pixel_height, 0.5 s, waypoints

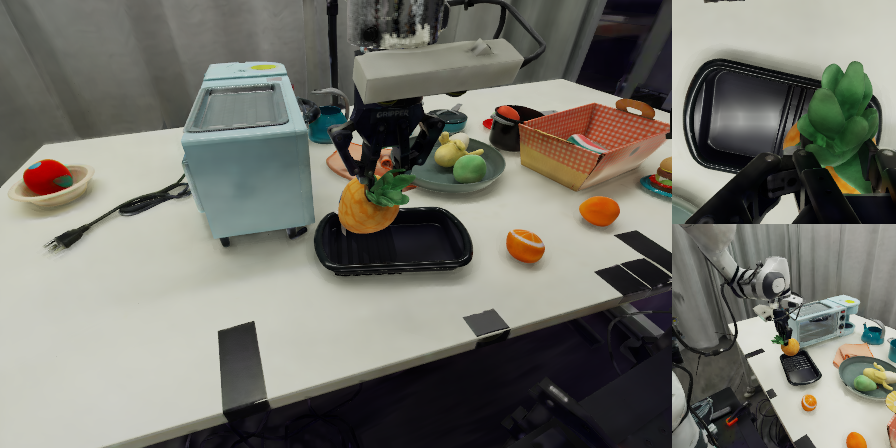R 54 231 366, 1 100 -1, -97 0 -24, 34. Camera 388, -2 62 79, 100 3 0

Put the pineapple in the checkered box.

R481118208499472501466
